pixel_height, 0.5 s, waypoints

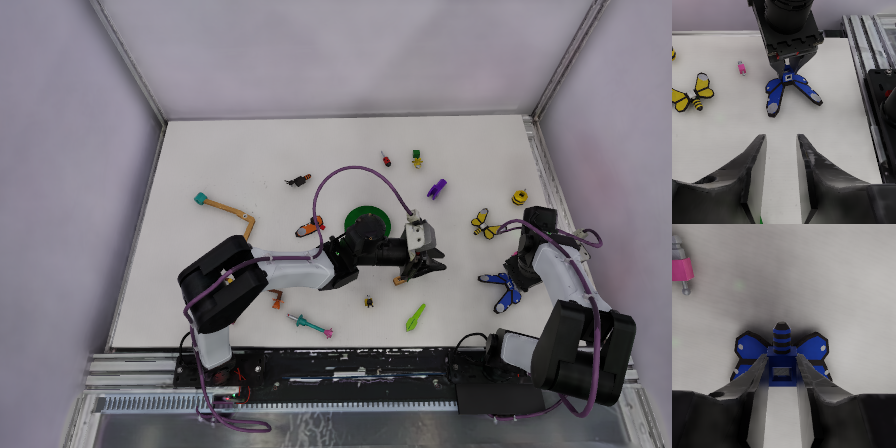R 402 925 341, 37 92 12, 32 -1 -95, 21. L 195 797 343, 99 12 2, 2 -1 -100, 22. Camera 968, -3 88 48, 100 3 0

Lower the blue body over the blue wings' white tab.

R517282040500500500511 L440260171500500500499
